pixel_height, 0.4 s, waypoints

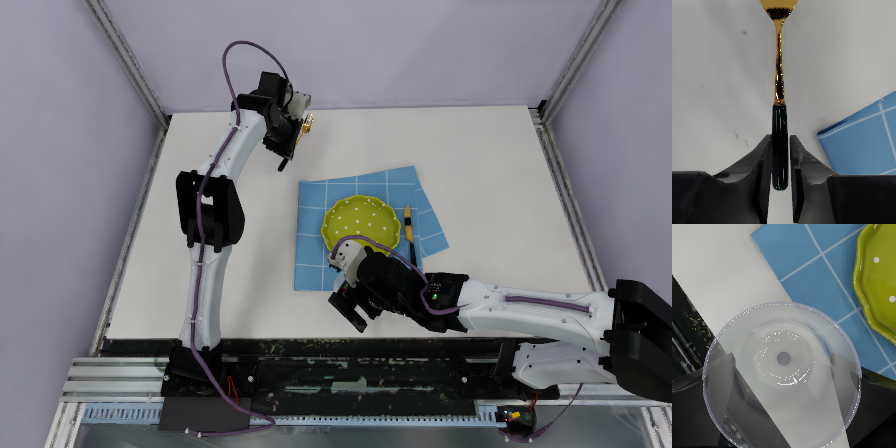R 12 762 267, -61 68 41, 55 0 83, 81. L -153 783 667, 19 88 44, 90 2 -43, 13. Camera 860, -3 87 50, 100 3 0

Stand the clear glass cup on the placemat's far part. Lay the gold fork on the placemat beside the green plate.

R353294102501500501489 L289154070499500500487
